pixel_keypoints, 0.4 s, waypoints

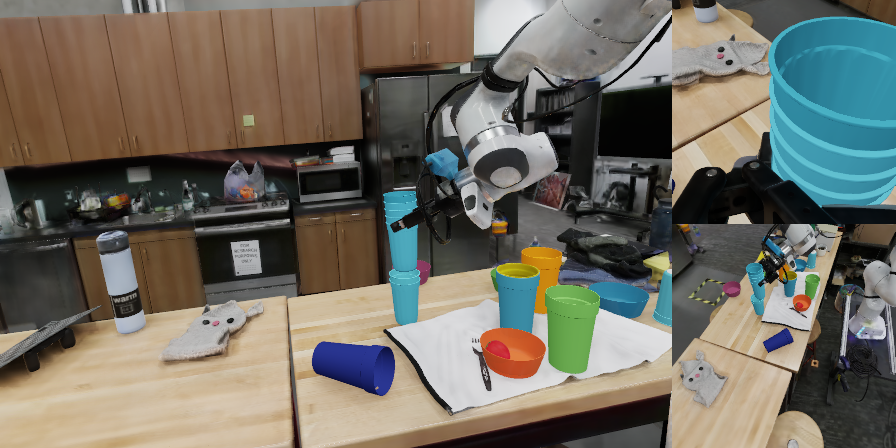R 148 -1 900, -73 40 55, 50 -24 83, 75. Camera 493, -9 -97 -24

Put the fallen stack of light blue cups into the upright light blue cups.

R607462526557498543566490505
